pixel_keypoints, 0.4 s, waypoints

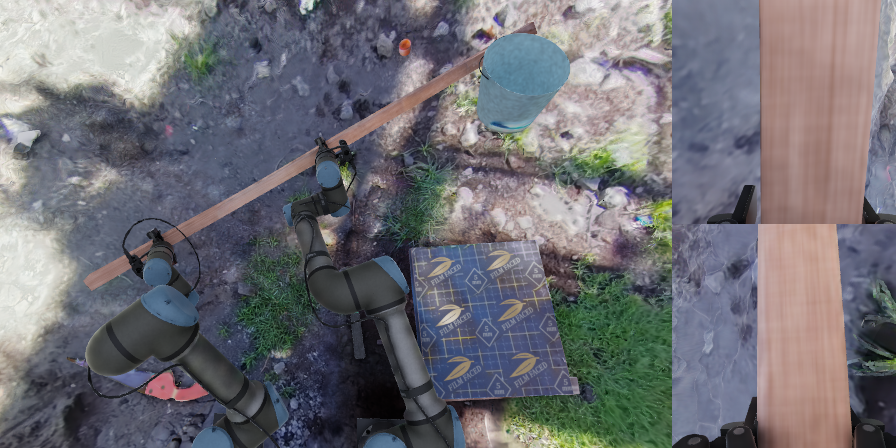R -39 -287 1645, -3 -43 90, 43 81 40, 48. L -611 57 1527, -32 -29 90, -42 -81 -41, 59. Camera 1563, -9 -37 -93

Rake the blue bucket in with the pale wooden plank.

R490403505488384509492393499 L328540506323512507334535504
